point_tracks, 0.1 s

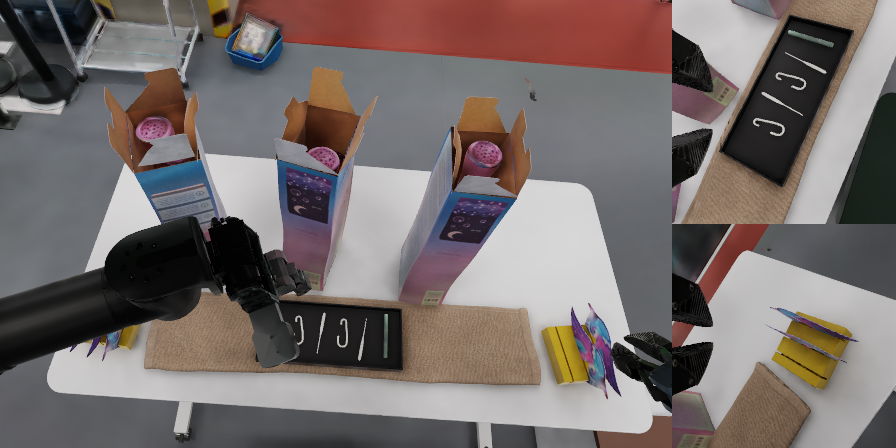R 469 194 740, -2 -13 99, -87 49 5, 15. L -86 124 785, 13 32 94, -93 37 0, 36. Camera 937, 5 -50 -86
0: (680.5, 377.3, 0.621)
1: (633.6, 337.8, 0.739)
2: (614.2, 348.0, 0.741)
10: (267.1, 281.6, 0.672)
11: (270.8, 301.7, 0.785)
12: (301.1, 289.8, 0.784)

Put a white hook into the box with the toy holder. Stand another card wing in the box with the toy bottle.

0: (683.8, 396.4, 0.650)
1: (636.2, 359.4, 0.770)
2: (616.2, 365.6, 0.769)
10: (282.0, 305.5, 0.704)
11: (276.4, 316.8, 0.818)
12: (307.8, 310.0, 0.819)
